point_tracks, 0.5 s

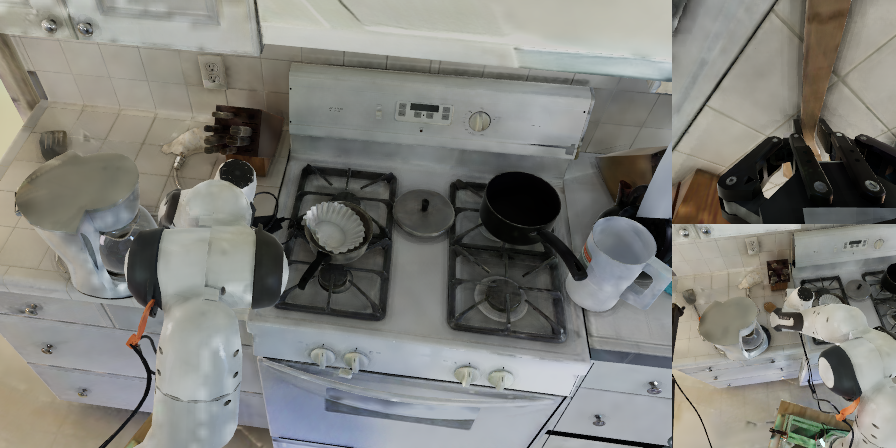R -271 11 1489, -22 32 92, -82 45 -35, 24. Camera 1201, 1 -61 -79
0: (230.4, 212.4, 1.378)
1: (235.4, 224.5, 1.496)
2: (219.8, 232.4, 1.481)

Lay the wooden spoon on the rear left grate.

0: (224.4, 183.7, 1.298)
1: (225.9, 201.4, 1.412)
2: (218.2, 205.1, 1.405)
